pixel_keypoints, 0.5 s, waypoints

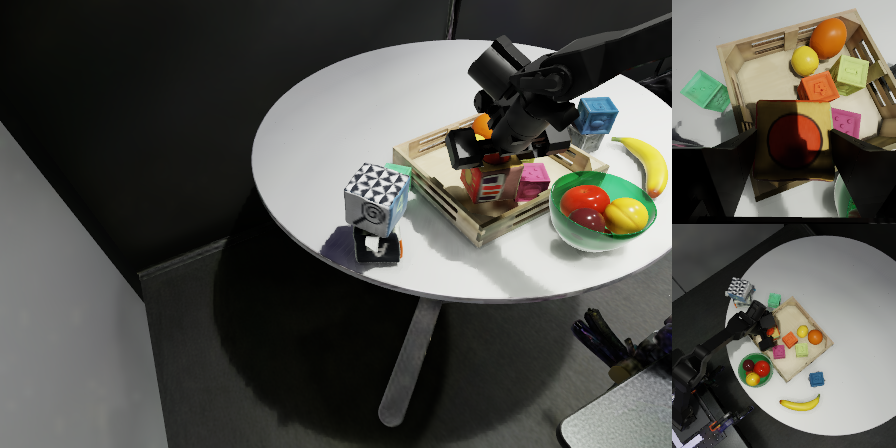R 275 -112 717, 2 25 97, 99 -16 2, 67. Camera 572, -10 -69 -72

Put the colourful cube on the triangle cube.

R681337464630395470675384470
